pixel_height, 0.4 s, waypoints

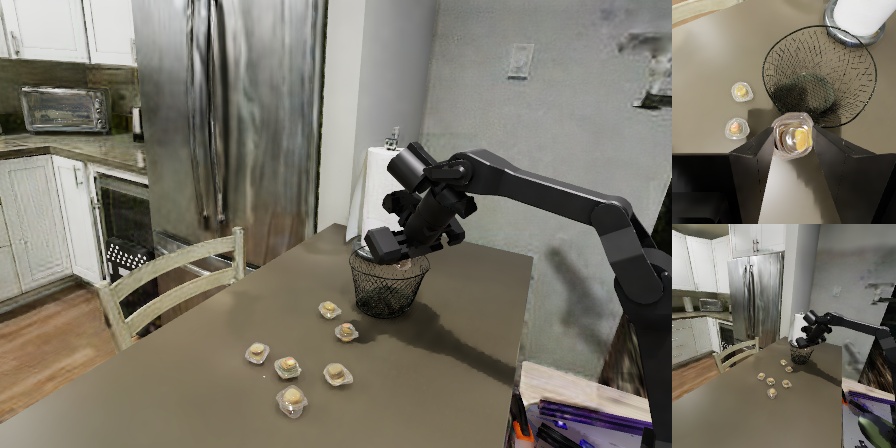R 144 323 703, -21 82 53, 88 -8 47, 32. Camera 496, 2 35 94, 100 -6 0

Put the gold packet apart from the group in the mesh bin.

R404247152497489509497
